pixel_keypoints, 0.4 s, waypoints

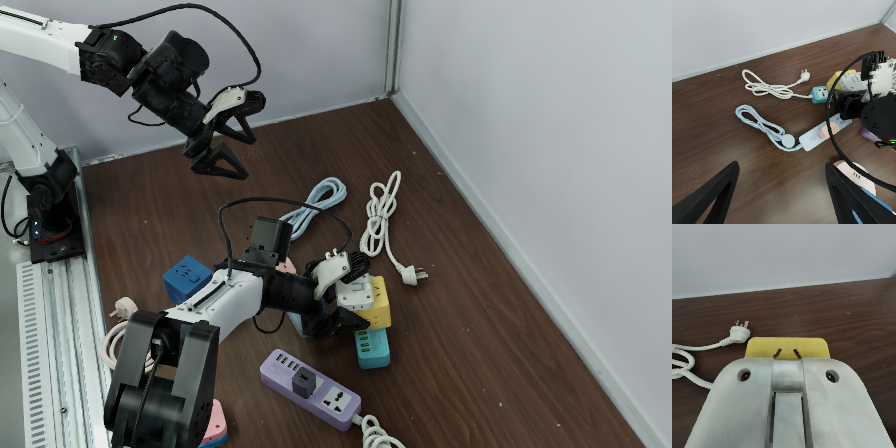R 35 134 1027, 87 25 43, 14 71 -69, 60. L -149 -111 1050, 72 51 48, -5 72 -69, 87. Camera 896, 0 -69 -73

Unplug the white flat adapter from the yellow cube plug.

R453600502520610482523640509 L348332500404433498414366502
